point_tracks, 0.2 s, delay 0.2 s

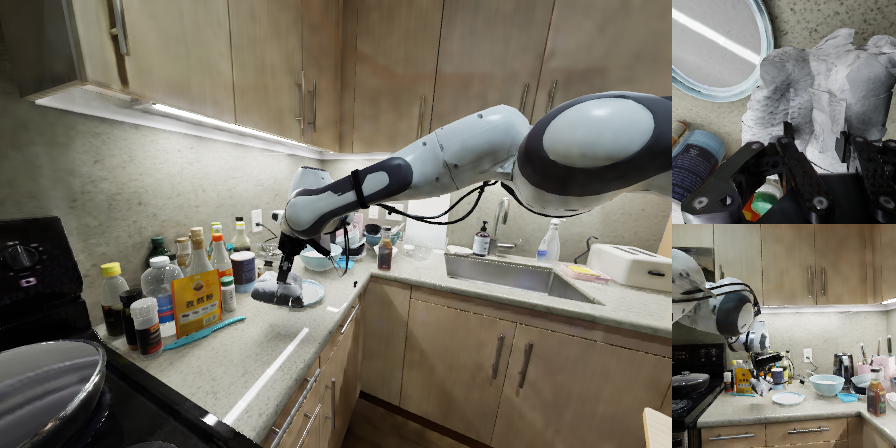R -163 171 639, -32 89 32, 6 36 -93, 38. Camera 434, 3 -98 -21
0: (291.2, 246.8, 0.601)
1: (282.8, 275.7, 0.666)
2: (279.3, 287.5, 0.612)

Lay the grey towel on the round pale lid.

0: (302.0, 240.2, 0.642)
1: (292.9, 268.7, 0.701)
2: (289.7, 271.8, 0.683)
